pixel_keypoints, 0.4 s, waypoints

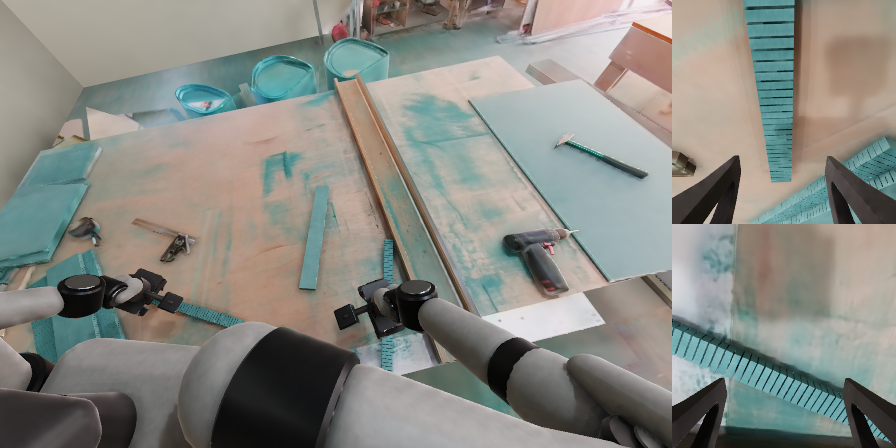R 98 224 630, -7 55 83, -34 -80 50, 74. L -516 209 711, -21 47 86, -30 81 -51, 53. Camera 733, -9 -53 -84

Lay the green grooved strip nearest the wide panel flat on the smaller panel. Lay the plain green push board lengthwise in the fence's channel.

R514559586529599596502560573 L318602511326636510344595513
